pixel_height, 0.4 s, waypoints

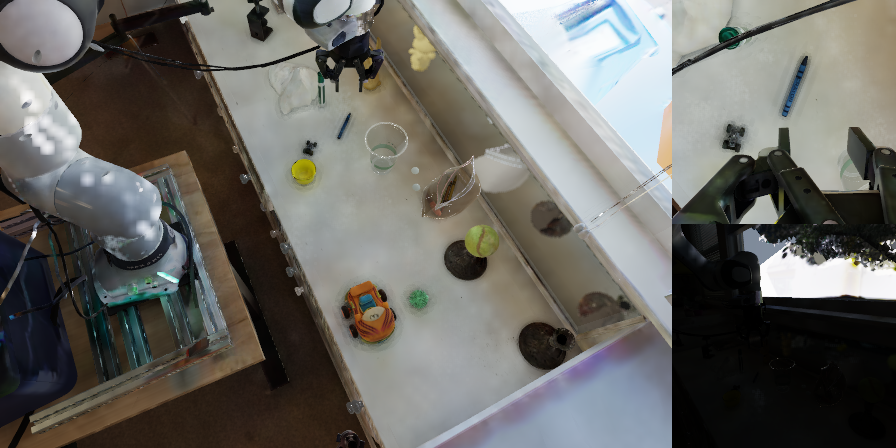R 29 721 656, 1 100 0, 100 -1 -2, 48. Camera 877, 0 91 40, 100 0 0

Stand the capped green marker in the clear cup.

R321063149499507501499
